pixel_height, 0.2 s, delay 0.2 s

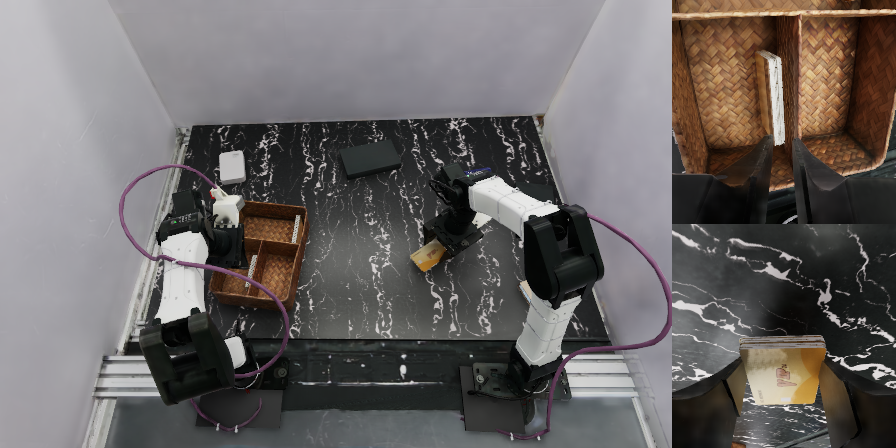R 230 921 473, 0 100 2, 57 2 -82, 54. L -243 851 410, 29 88 38, 96 -25 -16, 15. Camera 966, -2 86 51, 100 3 0

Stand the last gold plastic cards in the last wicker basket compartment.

R431241096503466512486 L268252154492503471499
